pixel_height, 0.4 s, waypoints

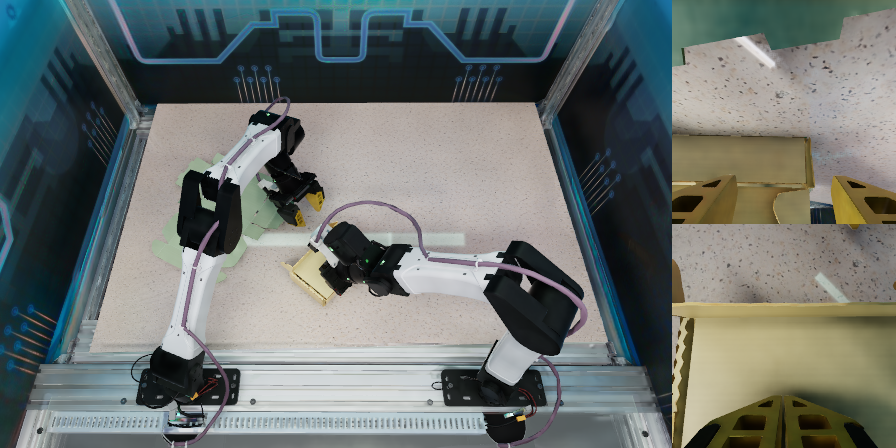R -18 887 409, -47 79 40, 64 -1 77, 0. L -64 887 539, 40 85 -35, 64 1 77, 49. Camera 946, 0 86 50, 100 0 0

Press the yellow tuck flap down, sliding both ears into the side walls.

R321257079507501509500 L309215060500500500501
